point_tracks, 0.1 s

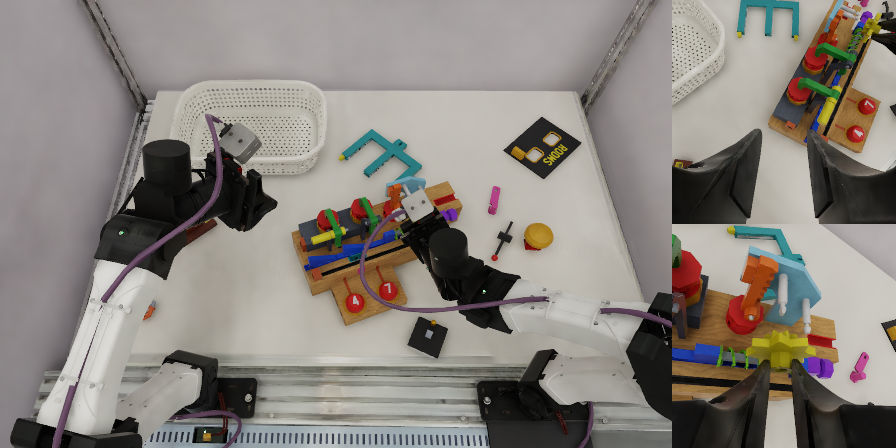R 164 -6 937, -23 -67 71, 85 -49 -19, 19. L -118 -47 798, 64 -35 68, 73 55 -41, 37. Camera 958, -1 -50 -86
0: (447.4, 267.3, 0.853)
1: (413.5, 226.1, 0.941)
2: (431.7, 215.9, 0.934)
10: (201.4, 220.0, 0.716)
11: (275.2, 204.1, 0.786)
12: (251.3, 185.3, 0.809)

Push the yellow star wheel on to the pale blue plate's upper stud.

0: (447.8, 266.5, 0.849)
1: (416.3, 221.9, 0.932)
2: (428.0, 215.6, 0.928)
10: (201.3, 220.1, 0.715)
11: (275.2, 204.1, 0.786)
12: (251.1, 185.3, 0.809)
